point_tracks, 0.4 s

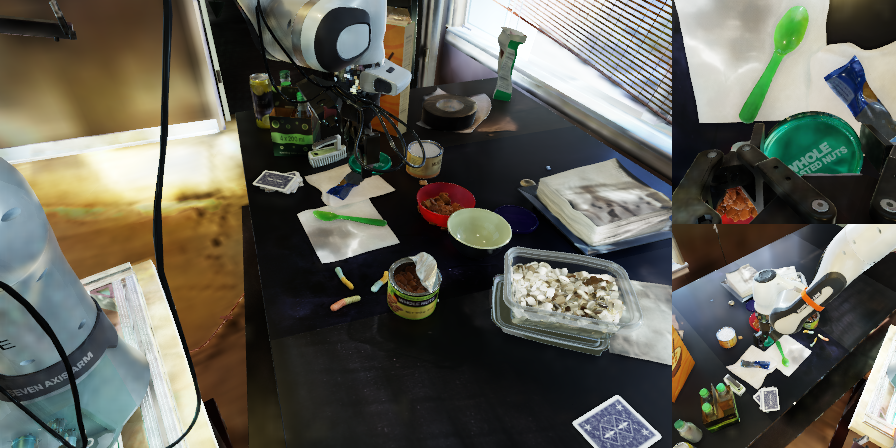R 46 -121 828, 2 76 65, -31 -61 73, 81. Camera 553, -3 -77 -64
0: (359.3, 109.6, 0.750)
1: (367.5, 178.0, 0.791)
2: (350.3, 153.1, 0.865)

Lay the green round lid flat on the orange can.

0: (388.1, 102.5, 0.787)
1: (393.2, 162.8, 0.843)
2: (377.3, 150.0, 0.885)
